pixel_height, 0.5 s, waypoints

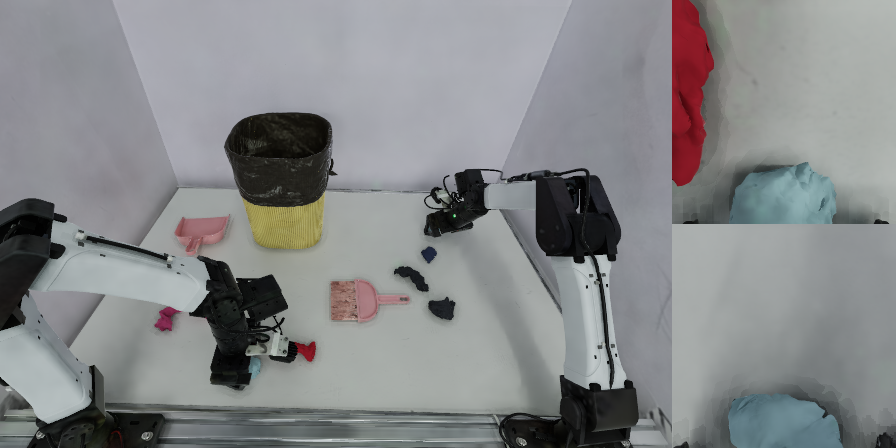R 324 639 728, -22 85 49, 94 4 35, 77. L -173 637 303, -1 100 1, 1 1 -100, 78. Camera 655, 1 65 76, 100 -2 0

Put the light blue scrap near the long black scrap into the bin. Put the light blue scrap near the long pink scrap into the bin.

R436229006503501497483 L245366010499501500484
